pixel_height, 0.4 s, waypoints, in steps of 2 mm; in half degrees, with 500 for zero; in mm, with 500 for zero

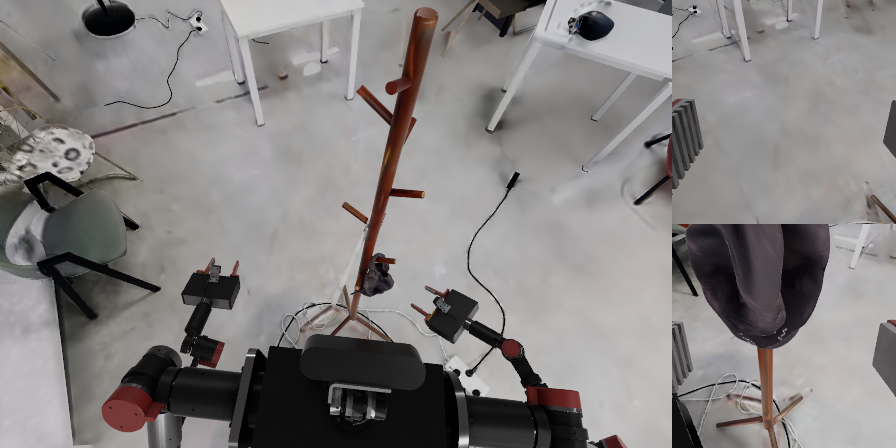R 307 1137 370, -67 41 62, 65 -6 75, 70. L -326 1074 455, 9 40 91, 99 2 -10, 70. Camera 2012, 2 87 49, 100 -3 0

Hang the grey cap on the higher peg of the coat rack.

R404292427504491507500 L225264469500500500500
